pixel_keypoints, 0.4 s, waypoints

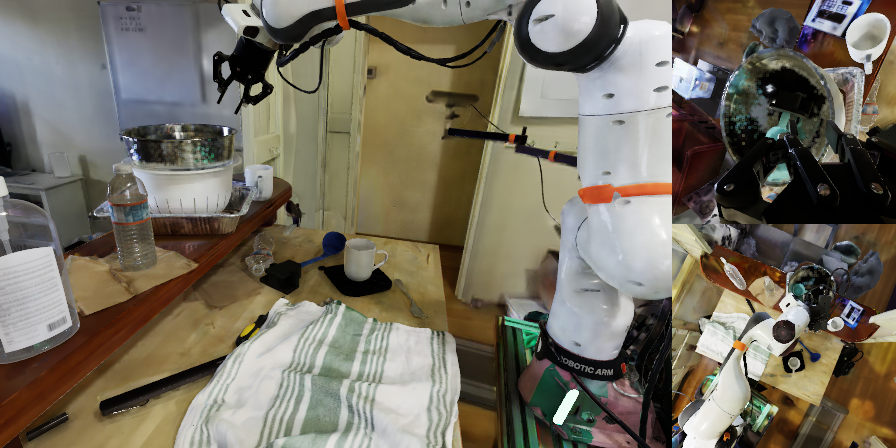R -244 -276 816, -56 61 56, 83 44 35, 39. Camera 507, 5 -93 -37

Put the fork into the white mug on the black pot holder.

R482320514452385511472397504
